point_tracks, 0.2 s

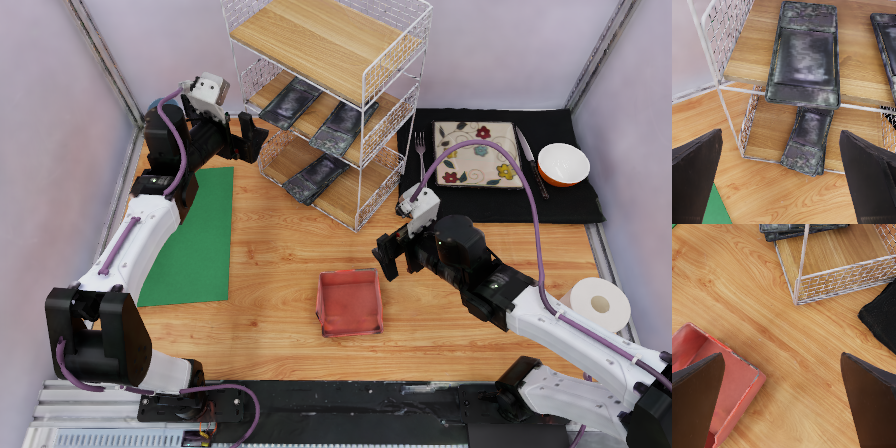R 111 27 889, -56 -42 72, 79 -53 30, 87. L -175 -190 898, 48 -66 58, 88 37 -30, 87. Camera 971, -2 -51 -86
0: (440.6, 269.6, 0.803)
1: (373.1, 254.1, 0.873)
2: (416.0, 223.3, 0.906)
10: (203.6, 160.9, 0.828)
11: (267.4, 132.7, 0.882)
12: (221.3, 115.2, 0.914)

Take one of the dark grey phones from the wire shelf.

0: (433.8, 279.2, 0.776)
1: (361.0, 272.2, 0.837)
2: (399.1, 232.9, 0.875)
10: (215.4, 143.1, 0.834)
11: (281.2, 119.4, 0.882)
12: (237.3, 97.6, 0.914)
